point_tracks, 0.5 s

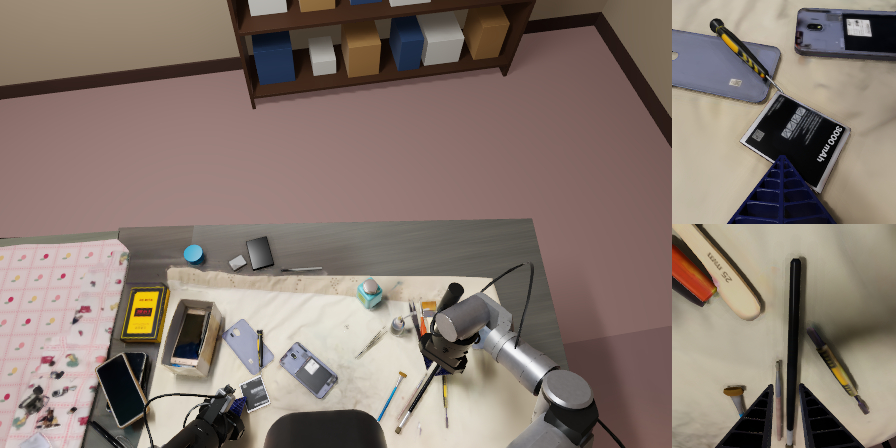R 252 379 1243, -8 60 80, 82 50 -29, 23. L -240 456 1243, 43 -25 86, 83 48 -28, 0. Camera 1320, -1 -48 -88
0: (445.2, 352.1, 1.147)
1: (425.8, 364.9, 1.249)
2: (440.4, 374.6, 1.236)
10: (213.5, 428.3, 1.139)
11: (246.7, 401.8, 1.240)
12: (240.7, 397.3, 1.245)

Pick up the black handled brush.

0: (449.7, 350.2, 1.152)
1: (429.7, 362.8, 1.255)
2: (444.3, 372.8, 1.242)
10: (213.4, 428.3, 1.139)
11: (246.7, 401.7, 1.240)
12: (240.8, 397.2, 1.245)
